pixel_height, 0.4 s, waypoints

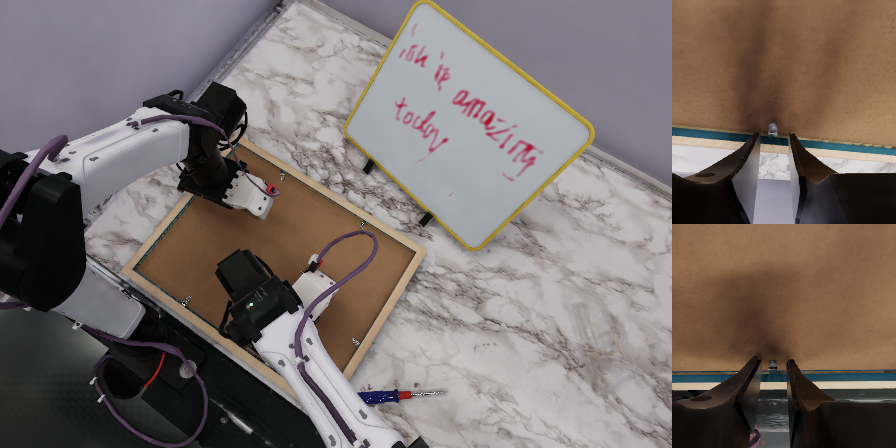R -93 748 33, 1 100 -1, 82 -2 -58, 23. L -231 741 323, 0 100 -1, -37 -1 -93, 23. Camera 771, 1 95 32, 100 -1 0

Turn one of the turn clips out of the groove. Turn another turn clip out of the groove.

R273355015499498500499 L210190022500499500499
